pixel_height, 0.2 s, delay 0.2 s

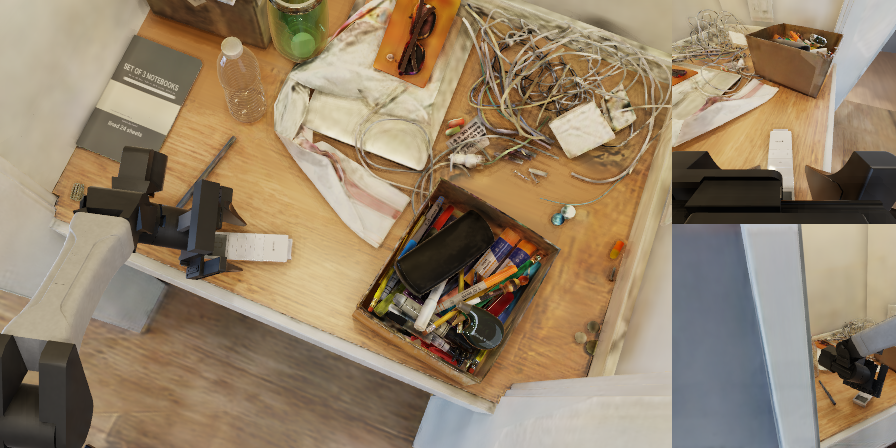R -150 972 220, 83 56 -4, -5 1 -100, 68. Camera 1007, 0 97 25, 100 0 0

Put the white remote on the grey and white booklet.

R243248019500500500501
